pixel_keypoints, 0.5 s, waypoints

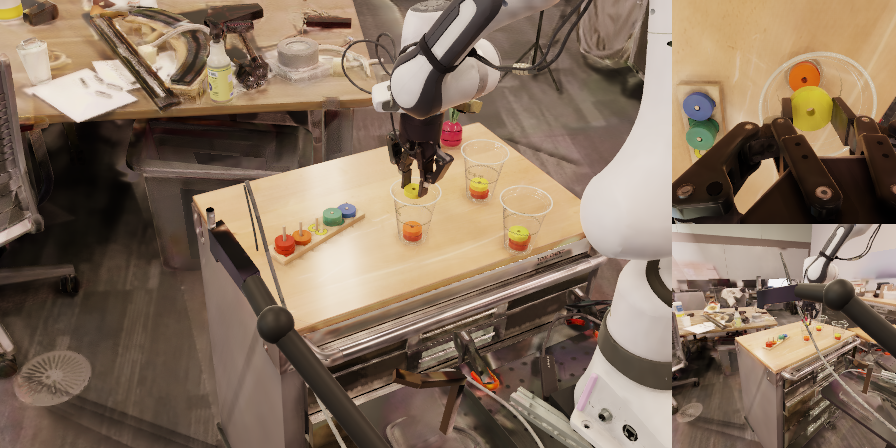R 143 -68 1438, -3 79 61, 73 43 -52, 36. Camera 913, 0 -80 -59

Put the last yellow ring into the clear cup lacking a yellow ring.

R580382516567457514586472517
